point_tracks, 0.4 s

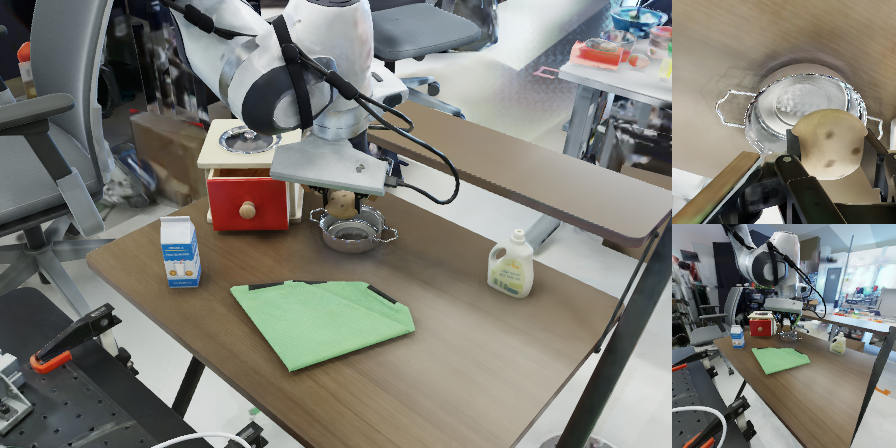R 10 -31 915, 5 60 80, -98 -14 17, 42. Camera 568, 0 -82 -57
0: (339.3, 144.0, 0.820)
1: (364.4, 205.6, 0.910)
2: (322.0, 199.7, 0.921)

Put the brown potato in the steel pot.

0: (345.5, 163.2, 0.852)
1: (358.2, 217.5, 0.946)
2: (343.3, 215.6, 0.951)
